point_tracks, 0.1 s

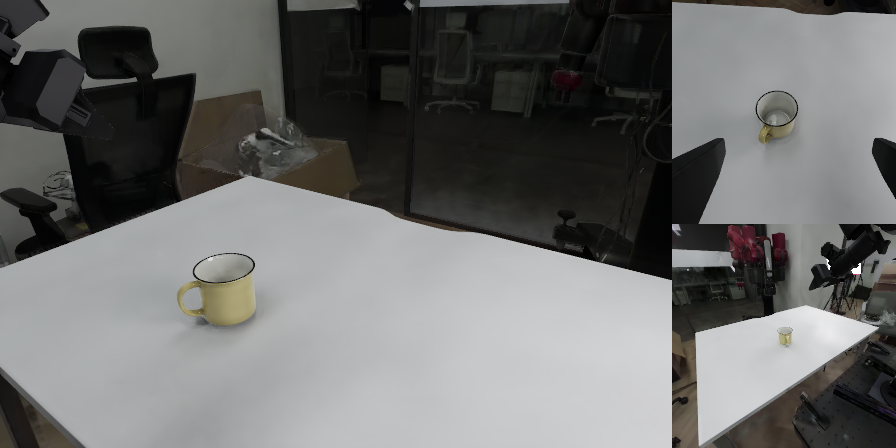R -263 -99 465, 42 31 85, 85 19 -49, 86. Camera 451, -2 -91 -42
0: (-63.1, 50.6, 0.363)
1: (45.9, 121.6, 0.491)
2: (106.7, 131.0, 0.439)

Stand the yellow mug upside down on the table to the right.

0: (-38.6, 64.8, 0.380)
1: (61.7, 129.6, 0.508)
2: (121.0, 139.8, 0.455)
